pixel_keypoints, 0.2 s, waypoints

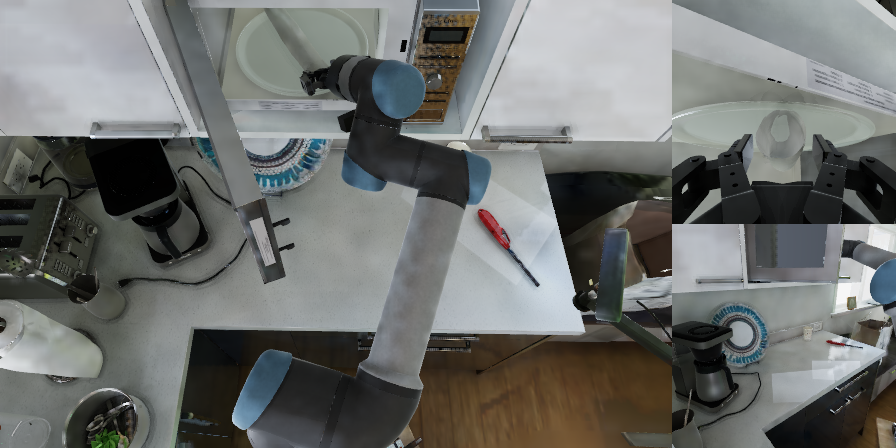R -28 -302 849, -42 -39 82, -87 44 -24, 53. Camera 1220, 0 -46 -89

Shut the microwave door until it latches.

R516290485508268487472287487
